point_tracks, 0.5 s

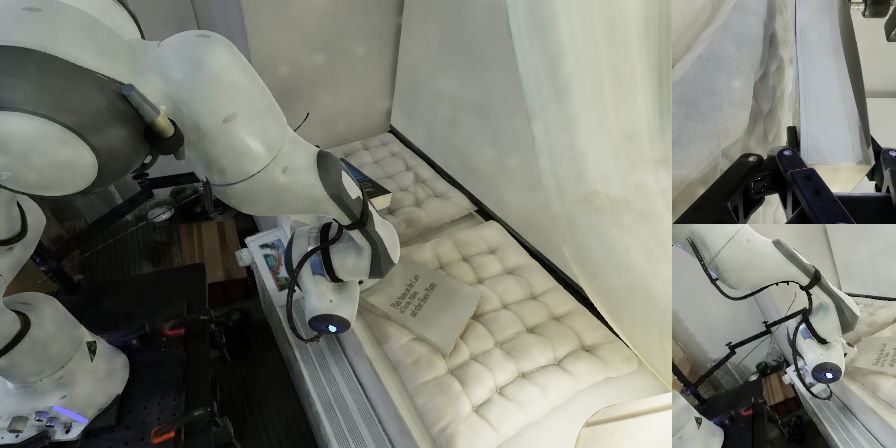R 27 -36 845, 12 -60 79, 3 -79 -61, 43. Camera 688, 0 -71 -70
0: (342.0, 241.2, 0.751)
1: (346.9, 219.2, 0.864)
2: (348.2, 197.6, 0.826)

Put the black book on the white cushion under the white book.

0: (347.0, 242.4, 0.762)
1: (351.6, 223.5, 0.880)
2: (353.1, 197.5, 0.834)
